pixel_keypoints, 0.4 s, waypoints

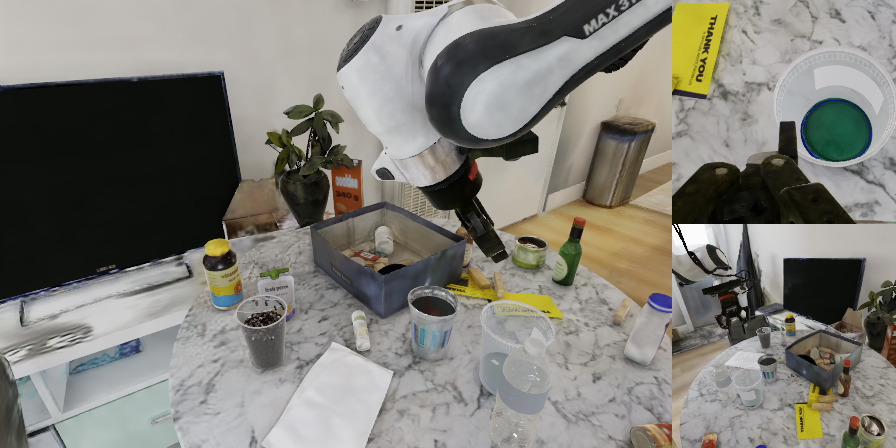R 229 27 569, 60 62 50, 6 59 -80, 51. Camera 584, -2 -90 -44

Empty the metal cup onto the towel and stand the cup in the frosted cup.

R555539628593560614616591630
